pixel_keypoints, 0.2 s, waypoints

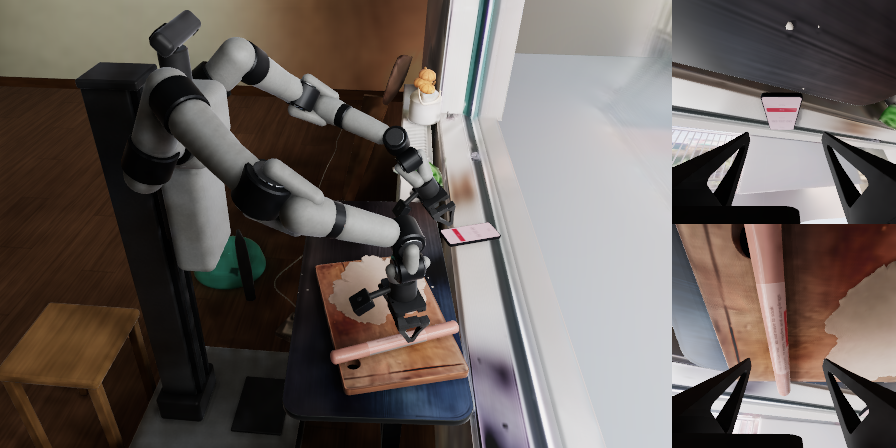R 143 209 1174, 8 78 61, -24 -58 78, 89. L 290 -30 1505, 49 62 61, -28 -55 79, 89. Camera 914, 0 -83 -56

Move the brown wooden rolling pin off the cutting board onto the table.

R566588495574680490554626492 L588440500596467502615501498
